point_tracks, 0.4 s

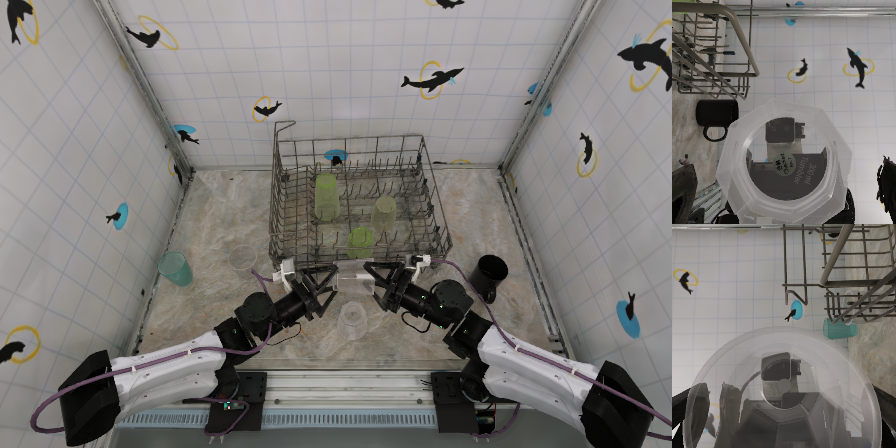R 74 116 805, -85 -41 32, 3 58 81, 82. L -7 126 798, 81 -48 33, -1 -58 -82, 95. Camera 971, -2 -57 -82
0: (418.2, 300.7, 0.766)
1: (369.9, 264.3, 0.764)
2: (368.0, 285.3, 0.846)
10: (287.1, 310.4, 0.758)
11: (332.4, 268.0, 0.751)
12: (333.5, 291.2, 0.845)

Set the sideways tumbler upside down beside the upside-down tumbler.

0: (415.4, 303.7, 0.763)
1: (366.5, 268.0, 0.764)
2: (365.4, 287.9, 0.841)
10: (288.2, 312.4, 0.756)
11: (333.0, 269.1, 0.749)
12: (334.4, 292.3, 0.843)
